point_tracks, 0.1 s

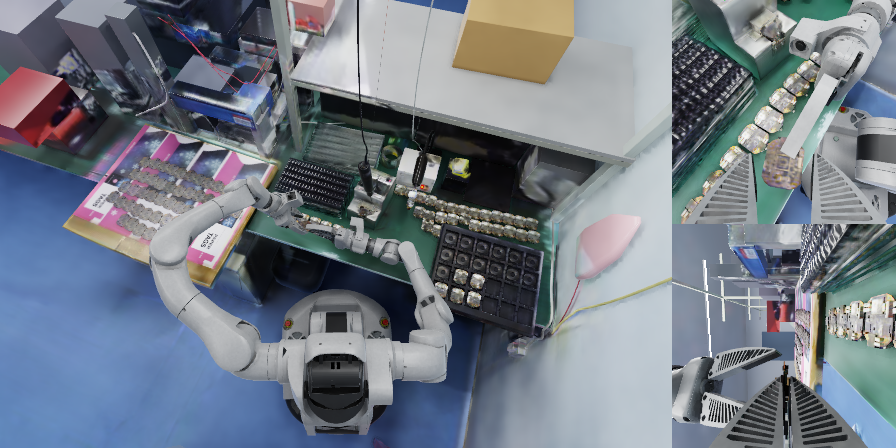R -105 16 1441, -95 -26 14, 1 46 89, 5. L -133 0 1422, 43 32 85, 26 85 -45, 66. Camera 1406, -1 -46 -89
0: (338.4, 236.0, 1.424)
1: (309.3, 226.5, 1.429)
2: (309.7, 229.3, 1.452)
10: (285.6, 213.5, 1.321)
11: (304.6, 233.5, 1.403)
12: (299.9, 214.7, 1.442)

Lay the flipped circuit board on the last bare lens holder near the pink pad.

0: (338.4, 236.0, 1.423)
1: (309.2, 227.2, 1.431)
2: (309.8, 228.6, 1.450)
10: (282.6, 213.1, 1.308)
11: (305.3, 231.7, 1.387)
12: (299.0, 211.7, 1.427)
